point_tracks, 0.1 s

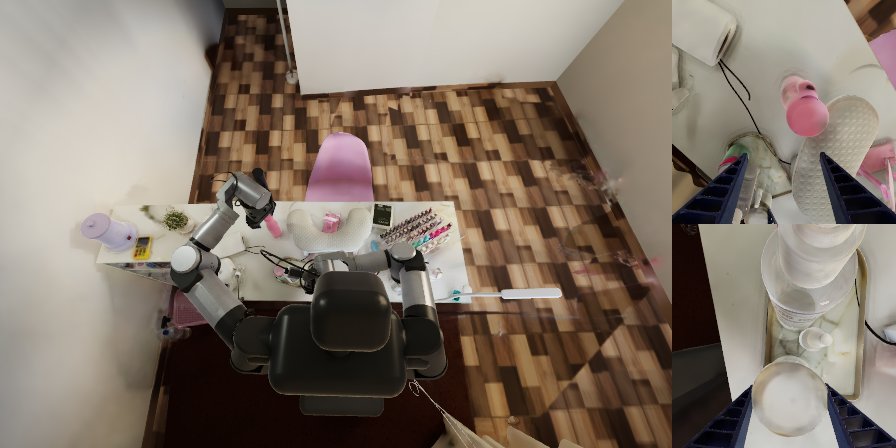R -120 244 1153, -37 29 88, 19 -91 37, 60. L -288 -15 1086, -10 30 95, 61 -73 29, 66. Camera 1234, -1 -38 -92
0: (316.7, 277.3, 1.047)
1: (306.2, 289.6, 1.138)
2: (310.3, 271.3, 1.168)
10: (260.2, 210.1, 0.972)
11: (272.5, 212.7, 1.099)
12: (258.0, 228.1, 1.074)

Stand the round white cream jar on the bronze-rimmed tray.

0: (316.7, 277.3, 1.048)
1: (306.5, 288.0, 1.141)
2: (309.9, 272.8, 1.166)
10: (259.7, 205.8, 0.970)
11: (272.0, 208.7, 1.097)
12: (256.8, 223.8, 1.072)
